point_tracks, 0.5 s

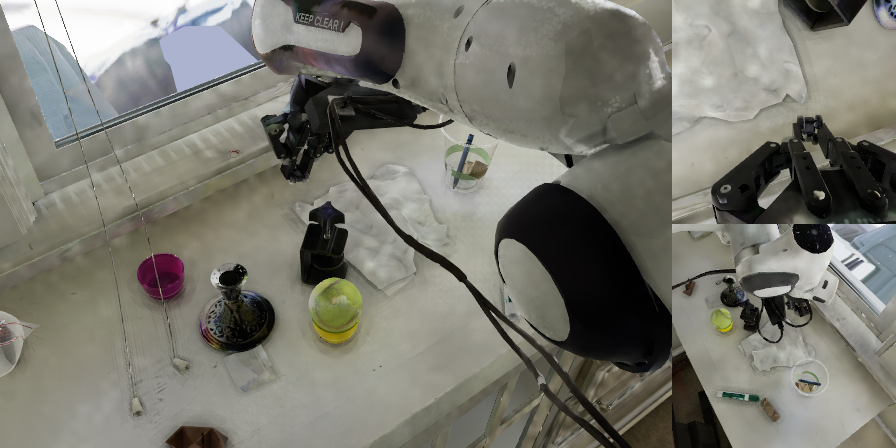R -54 -77 979, -27 68 68, -86 13 -48, 24. Camera 744, 0 -67 -74
0: (318.9, 97.6, 0.898)
1: (310.6, 166.3, 0.989)
2: (282.2, 169.4, 0.968)

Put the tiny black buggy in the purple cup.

0: (294.7, 98.5, 0.869)
1: (272.4, 178.6, 0.938)
2: (257.9, 173.4, 0.935)
